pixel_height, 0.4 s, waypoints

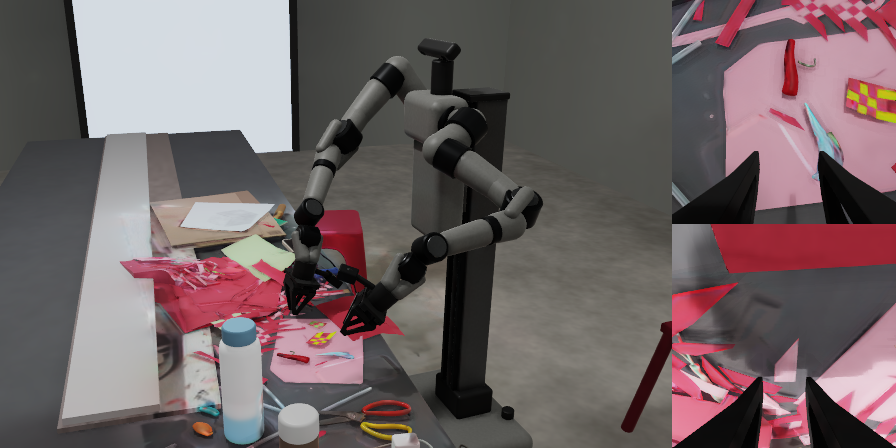R -108 820 1611, -25 96 -10, 39 1 -92, 27. L 24 735 1355, -69 72 11, 16 1 99, 38. Camera 841, 0 34 94, 100 0 0

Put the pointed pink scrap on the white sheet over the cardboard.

R294309019500500500501 L346324121500501495501
